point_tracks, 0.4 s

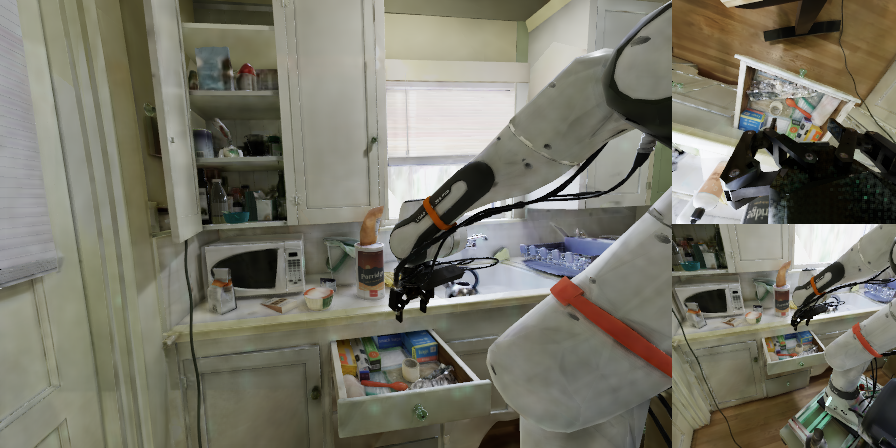R 222 272 686, 4 97 24, -90 14 -41, 87. Camera 440, -4 -99 -10
0: (412.9, 279.2, 0.657)
1: (424.7, 310.9, 0.708)
2: (396.8, 321.8, 0.664)

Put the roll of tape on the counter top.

0: (415.5, 312.1, 0.727)
1: (425.1, 338.6, 0.778)
2: (399.6, 346.4, 0.750)
